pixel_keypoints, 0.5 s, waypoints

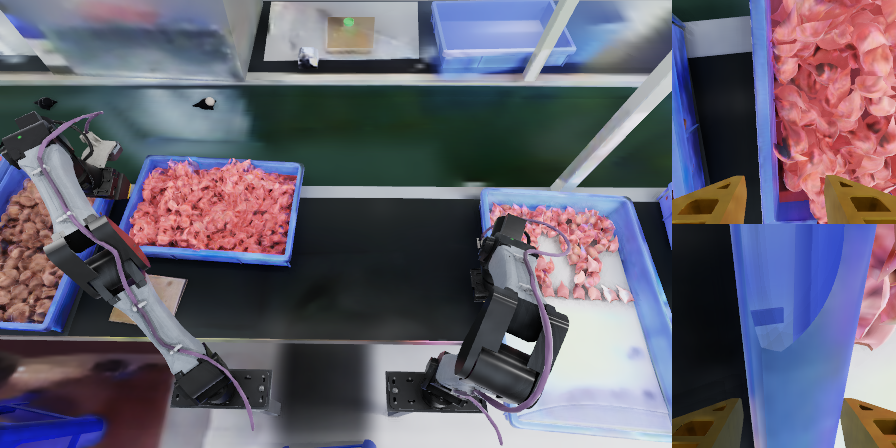R 370 163 878, 35 48 80, 94 -11 -34, 45. L -509 -75 879, 6 21 98, 99 8 -7, 35. Camera 894, -1 -48 -88

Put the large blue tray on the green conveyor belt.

R659575501646605500673603503 L244425500293453500268450500
